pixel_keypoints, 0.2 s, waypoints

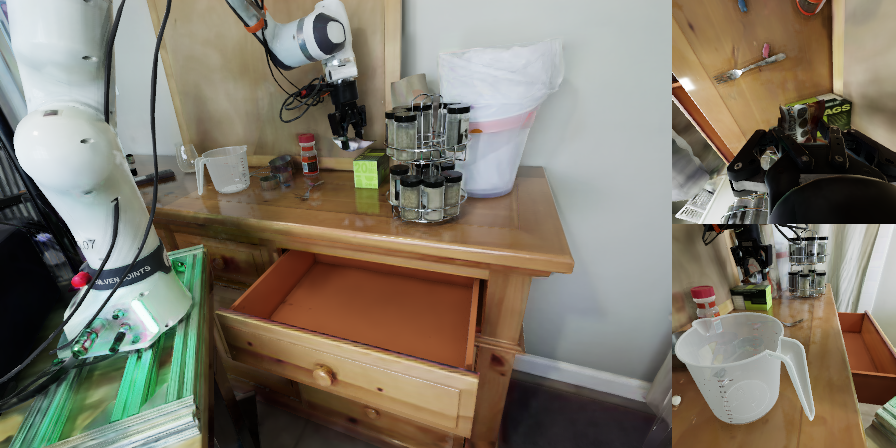R 50 -228 931, 21 91 37, 62 -41 67, 62. Camera 350, -10 -88 -46

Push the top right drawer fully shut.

R505314490506385493521376487
